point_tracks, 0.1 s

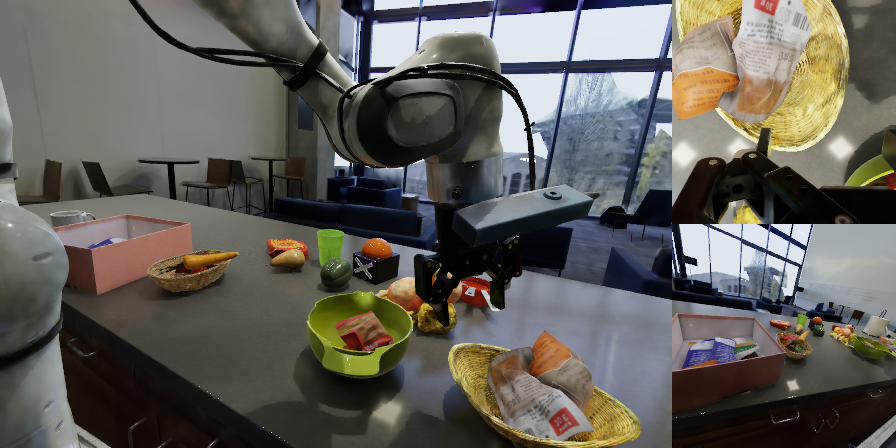R 187 125 451, 16 95 28, -96 22 -19, 82. Camera 382, 4 -97 -23
0: (466.5, 233.0, 0.418)
1: (502.9, 304.5, 0.461)
2: (437.8, 324.8, 0.441)

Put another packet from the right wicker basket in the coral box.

0: (487.6, 242.7, 0.414)
1: (521.2, 313.1, 0.459)
2: (458.0, 335.1, 0.437)
